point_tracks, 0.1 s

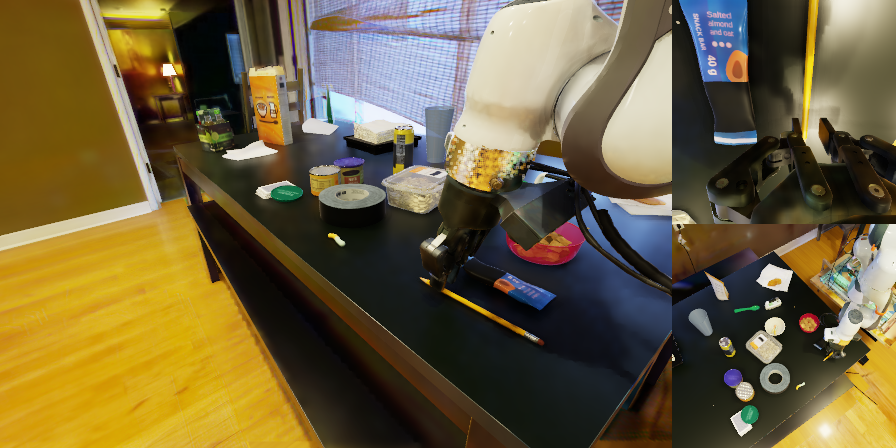R 161 80 483, -7 82 57, -79 31 -53, 25. Camera 324, -6 -89 -45
0: (468.2, 210.0, 0.414)
1: (453.0, 272.1, 0.494)
2: (434.6, 284.1, 0.471)

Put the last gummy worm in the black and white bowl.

0: (456.5, 179.9, 0.412)
1: (448.0, 249.6, 0.488)
2: (428.5, 260.1, 0.466)
